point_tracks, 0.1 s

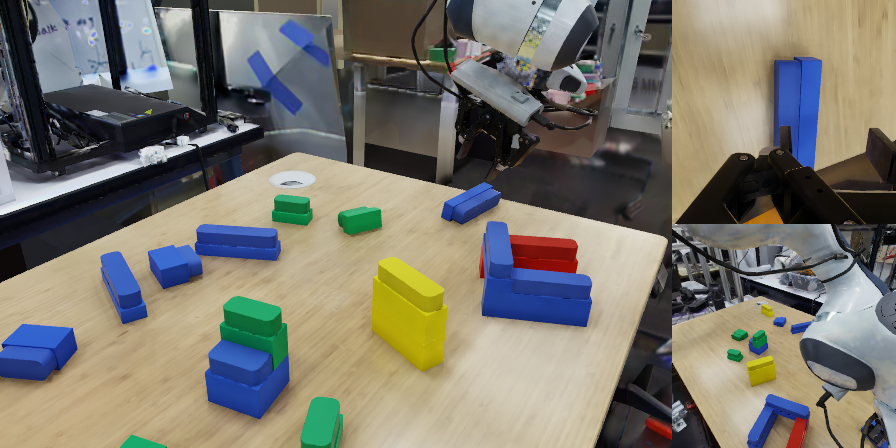R 237 -102 978, -26 72 64, -67 -61 42, 58. Camera 432, 0 -90 -44
0: (509.0, 102.2, 0.901)
1: (495.2, 176.8, 0.962)
2: (459.4, 150.4, 0.995)

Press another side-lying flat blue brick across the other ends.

0: (510.3, 103.1, 0.898)
1: (496.5, 178.1, 0.958)
2: (460.6, 151.8, 0.991)
